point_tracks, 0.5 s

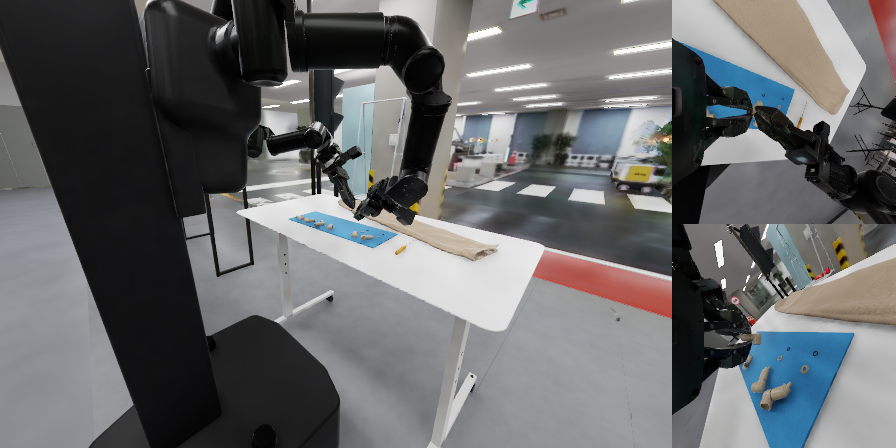R 81 -44 966, -34 19 92, -46 82 -34, 15. L 62 -69 978, 37 90 -25, -50 -3 -87, 7. Camera 361, 0 -94 -33
0: (371.4, 204.6, 0.855)
1: (358.7, 209.1, 0.972)
2: (354.8, 216.3, 0.960)
10: (340.3, 180.5, 1.008)
11: (350.1, 206.1, 0.967)
12: (353.1, 206.7, 0.990)

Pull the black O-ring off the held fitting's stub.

0: (371.0, 204.5, 0.856)
1: (357.5, 210.5, 0.970)
2: (355.3, 214.6, 0.963)
10: (339.6, 177.7, 1.013)
11: (349.1, 203.1, 0.971)
12: (352.0, 203.9, 0.993)
